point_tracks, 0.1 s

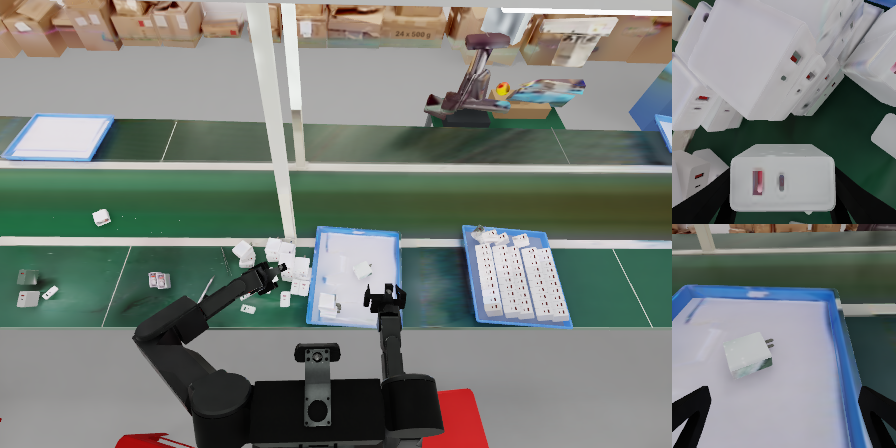R 168 231 1331, -3 -59 81, 100 1 4, 99. L -245 194 1376, 20 2 98, 45 89 -11, 55. Camera 1338, 2 -57 -82
0: (387.2, 313.8, 1.235)
1: (366.1, 287.7, 1.329)
2: (398.7, 287.7, 1.334)
10: (257.4, 280.2, 1.258)
11: (274.8, 285.0, 1.372)
12: (266.1, 266.9, 1.380)

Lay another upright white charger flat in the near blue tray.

0: (386.6, 313.4, 1.234)
1: (365.6, 287.3, 1.328)
2: (398.2, 287.4, 1.334)
10: (257.9, 276.1, 1.198)
11: (276.7, 280.3, 1.312)
12: (267.8, 262.0, 1.319)
